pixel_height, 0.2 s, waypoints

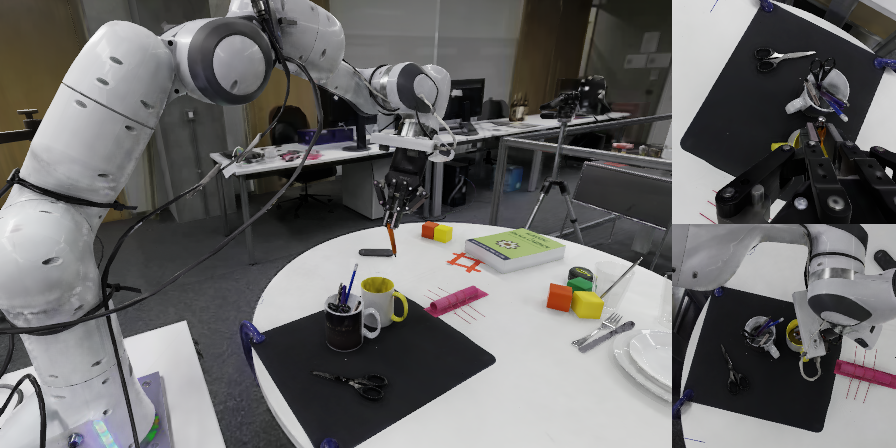R 112 303 770, -32 87 -37, -83 -7 55, 12. Camera 576, -1 37 93, 100 3 0

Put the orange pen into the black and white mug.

R391224266501503504488
